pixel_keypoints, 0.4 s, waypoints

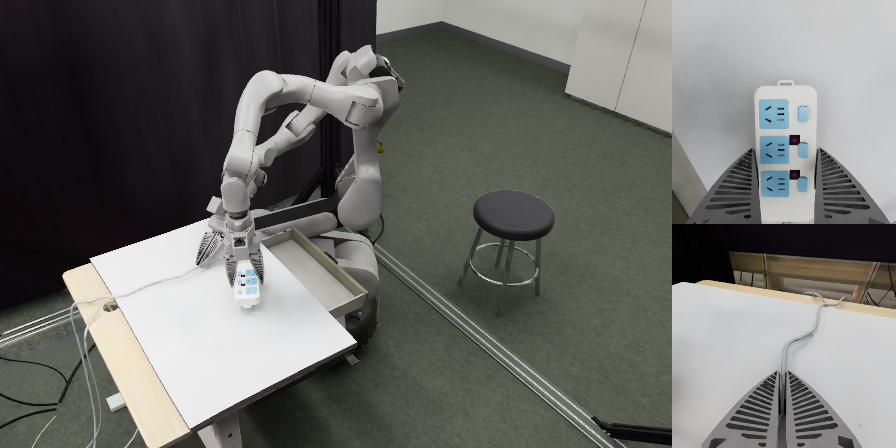R -429 123 1875, -46 86 -23, -83 -32 46, 6. L -266 170 1762, 2 82 57, -99 9 -10, 78. Base. Camera 1187, 0 -83 -56

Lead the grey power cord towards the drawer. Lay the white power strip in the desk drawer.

R413494525396543526393540523 L447509542437561536462551545 B500500500
